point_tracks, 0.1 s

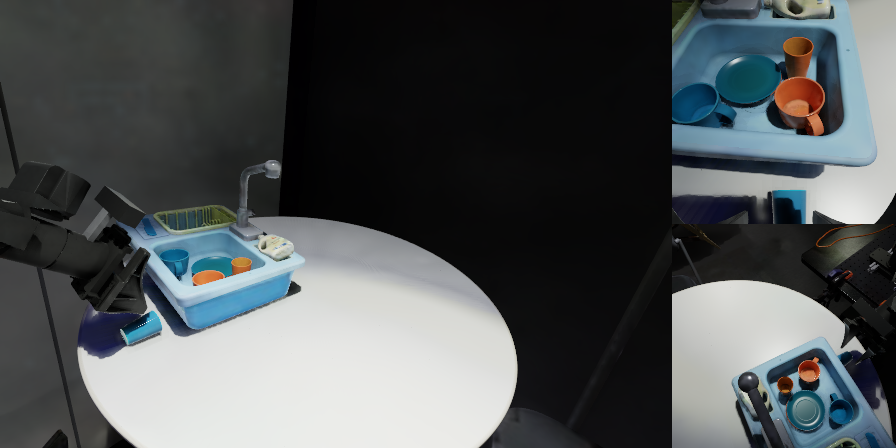R -338 127 543, 39 41 83, 76 37 -54, 54. Camera 431, 13 -92 -36
0: (51.1, 281.5, 0.443)
1: (122.4, 289.8, 0.563)
2: (141.3, 312.1, 0.522)

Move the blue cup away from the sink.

0: (52.2, 282.1, 0.442)
1: (123.3, 289.0, 0.562)
2: (142.8, 311.3, 0.523)
